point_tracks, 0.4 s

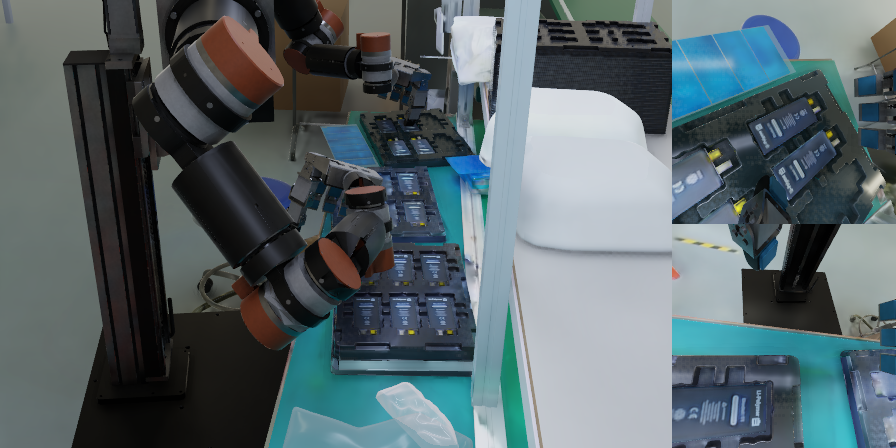R -51 0 1653, -35 90 25, -46 7 -89, 138, tips -101 -34 149, -160 -196 130, -132 -216 127, -103 -234 125. L 174 -292 2274, -20 85 49, -23 -53 82, 109, tips -103 46 145, -137 174 141, -109 192 140, -76 201 139. Base. Camera 872, 0 -88 -47
0: (331.2, 166.2, 1.624)
1: (328.6, 221.4, 1.723)
2: (288.5, 226.9, 1.583)
3: (-0.101, -0.034, 0.149)
4: (-0.160, -0.196, 0.130)
5: (-0.132, -0.216, 0.127)
6: (-0.103, -0.234, 0.125)
10: (413.4, 69.9, 2.214)
11: (395.1, 102.4, 2.326)
12: (409.7, 123.3, 2.221)
13: (-0.103, 0.046, 0.145)
14: (-0.137, 0.174, 0.141)
15: (-0.109, 0.192, 0.140)
16: (-0.076, 0.201, 0.139)
base: (0.000, 0.000, 0.000)

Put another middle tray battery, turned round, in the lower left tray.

0: (331.1, 166.2, 1.624)
1: (328.8, 221.5, 1.724)
2: (288.3, 227.1, 1.583)
4: (-0.160, -0.195, 0.131)
5: (-0.132, -0.215, 0.127)
10: (413.4, 69.9, 2.214)
11: (394.9, 102.1, 2.328)
12: (409.9, 123.6, 2.219)
base: (0.005, -0.005, 0.000)
